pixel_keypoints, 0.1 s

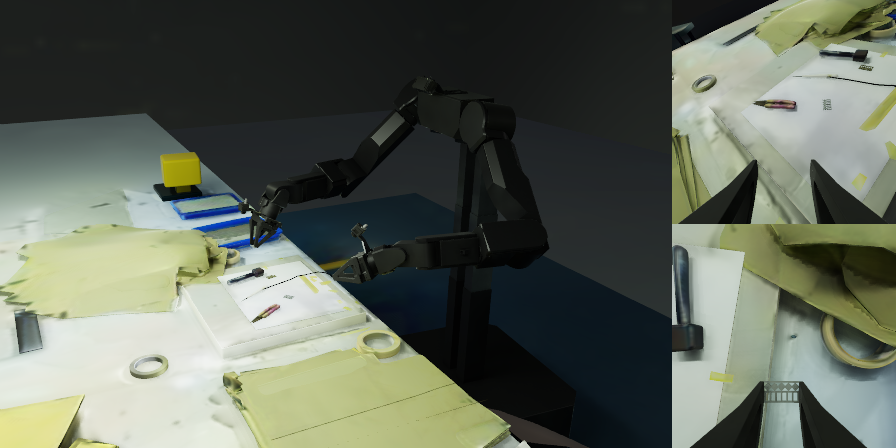R -251 58 1966, -42 91 2, -56 -28 78, 27. L 9 128 1600, -89 33 32, 29 -13 95, 40. Camera 819, 0 -94 -34

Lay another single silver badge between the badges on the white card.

R439475488425531488420526483 L547553500507571502500579498
